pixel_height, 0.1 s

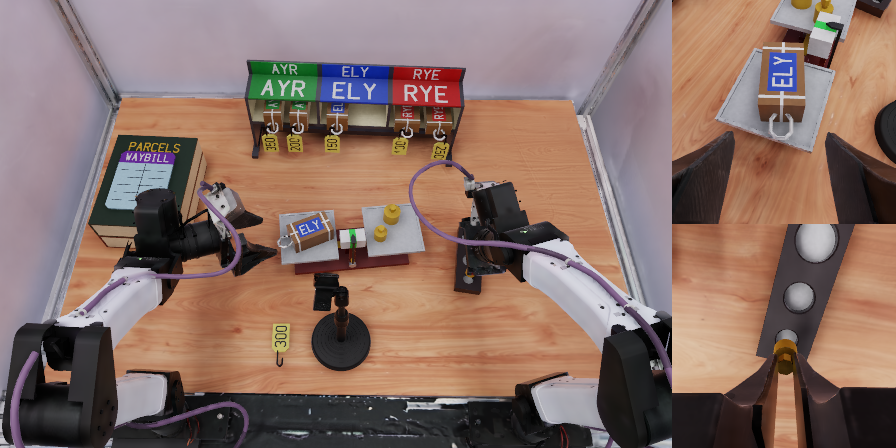R 255 885 432, -5 87 49, 99 0 10, 12. L -132 820 456, 88 23 40, 42 -2 -91, 66. Camera 965, 0 86 50, 100 0 0

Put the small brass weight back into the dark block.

R474265073501500500488 L263235146500500500501
